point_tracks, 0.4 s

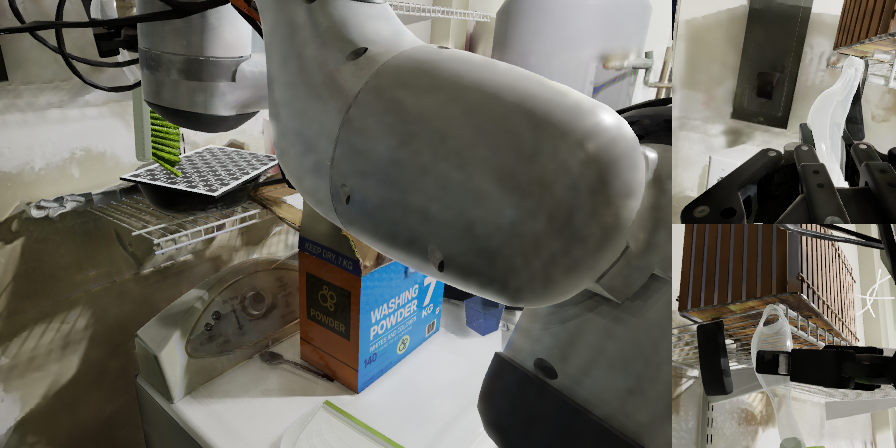R -301 -261 611, -83 -33 45, 56 -46 69, 20. Camera 585, 0 -94 -34
0: (168.0, 40.1, 0.557)
1: (93.2, 28.6, 0.597)
2: (120.4, 23.4, 0.625)

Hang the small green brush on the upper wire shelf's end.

0: (174.7, 40.0, 0.566)
1: (107.4, 27.5, 0.613)
2: (120.8, 24.9, 0.627)
